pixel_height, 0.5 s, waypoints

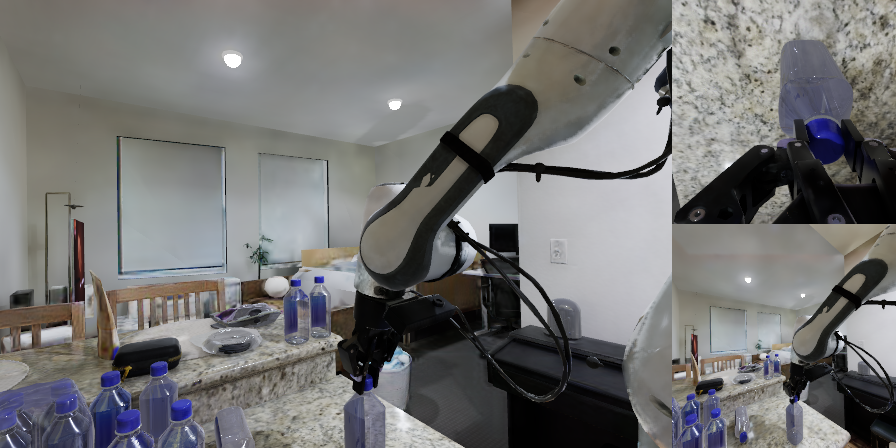R 46 272 573, -14 98 15, -76 0 -65, 30. Camera 444, 0 -1 100, 100 2 0

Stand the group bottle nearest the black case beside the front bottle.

R365381172500499500532
